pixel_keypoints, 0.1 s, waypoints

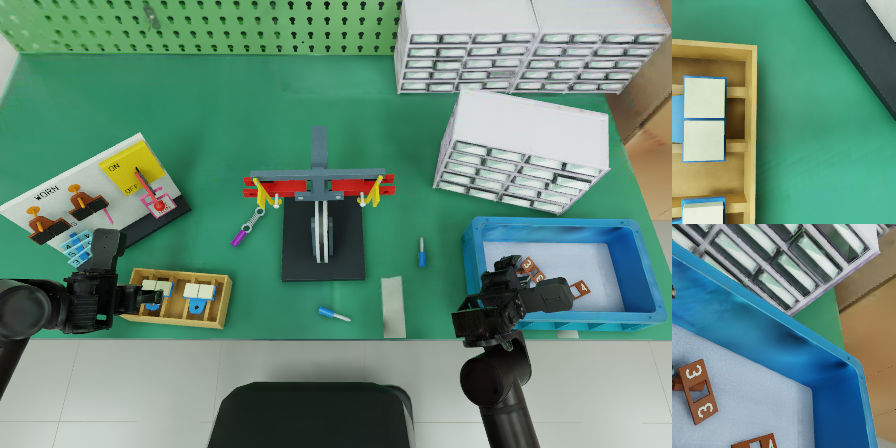R 375 95 882, 59 -33 74, 41 91 8, 39. L -416 151 912, 3 9 100, 100 9 -4, 80. Camera 990, 0 -43 -90

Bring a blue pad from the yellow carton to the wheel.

R663607500675547500687589501 L284613536333607531292602531
